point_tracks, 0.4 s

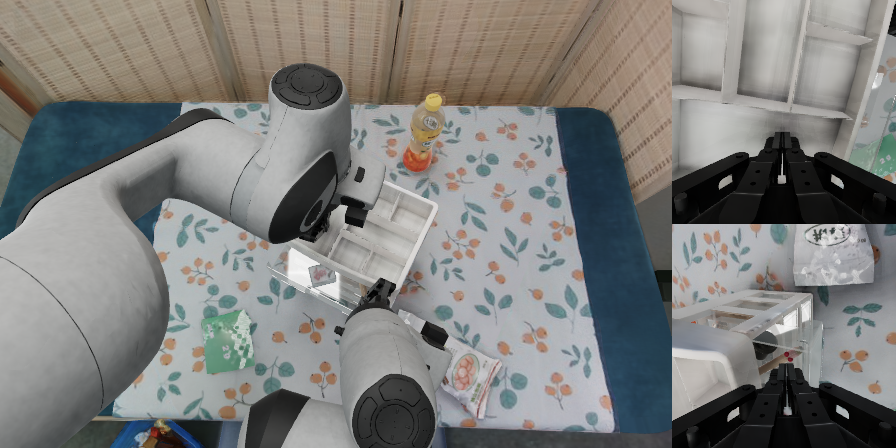R 48 128 681, 0 -11 99, -41 91 10, 1. L -23 -2 716, 1 41 91, -30 87 -38, 2. Camera 869, -1 -40 -92
0: (373.0, 332.6, 0.561)
1: (369.5, 299.5, 0.680)
2: (363.9, 311.5, 0.682)
10: (318.3, 188.1, 0.607)
11: (319.8, 228.7, 0.712)
12: (323.9, 217.4, 0.720)

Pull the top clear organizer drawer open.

0: (362.9, 354.2, 0.548)
1: (354.6, 321.9, 0.668)
2: (348.9, 333.8, 0.668)
10: (321.1, 195.5, 0.623)
11: (322.4, 233.8, 0.729)
12: (326.0, 223.4, 0.737)
